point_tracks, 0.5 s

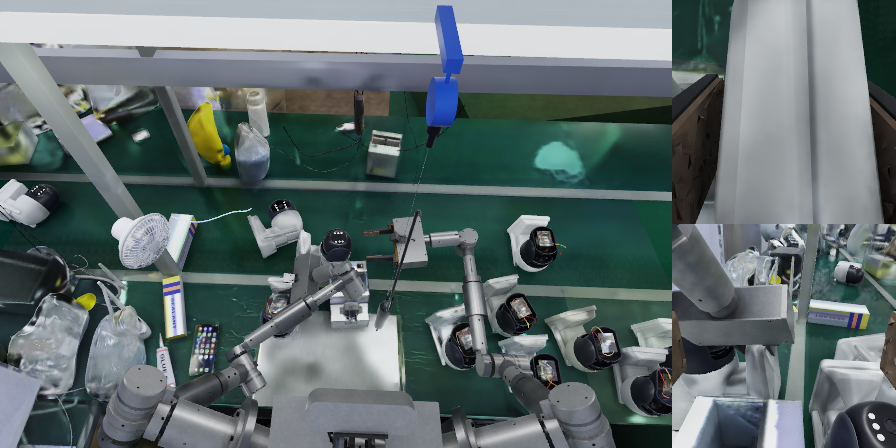R 101 66 1242, -99 9 5, -6 -87 49, 77. L -169 202 1358, -64 28 72, 7 -91 41, 40. Camera 1376, 1 -55 -83
0: (409.5, 242.3, 1.236)
1: (371.1, 260.6, 1.218)
2: (368.0, 231.7, 1.266)
10: (305.9, 278.9, 1.272)
11: (285.6, 276.7, 1.370)
12: (283.5, 294.4, 1.346)

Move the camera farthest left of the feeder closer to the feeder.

0: (409.5, 242.3, 1.236)
1: (371.1, 260.8, 1.218)
2: (368.0, 231.6, 1.267)
10: (306.3, 279.5, 1.272)
11: (286.2, 274.9, 1.373)
12: (283.6, 296.5, 1.344)
